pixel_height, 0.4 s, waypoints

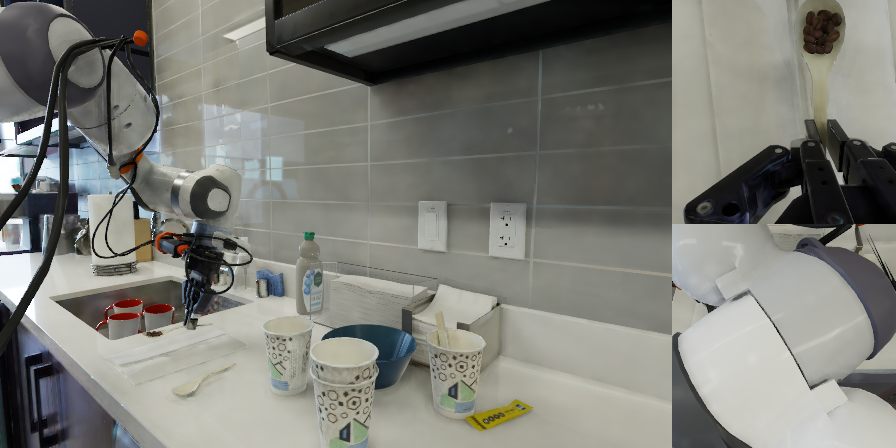R -320 294 830, -21 96 -17, -65 -1 76, 9. Camera 350, 0 9 100, 100 1 0

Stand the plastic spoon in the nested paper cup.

R256312087499536498491
